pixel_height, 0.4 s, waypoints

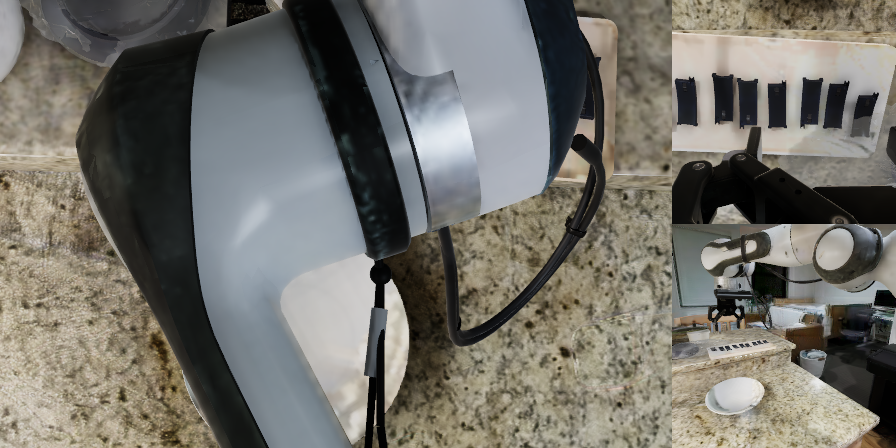R 3 577 184, 1 100 6, -100 0 3, 89. Camera 803, -1 99 12, 100 1 0

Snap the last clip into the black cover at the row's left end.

R345057226500500500499
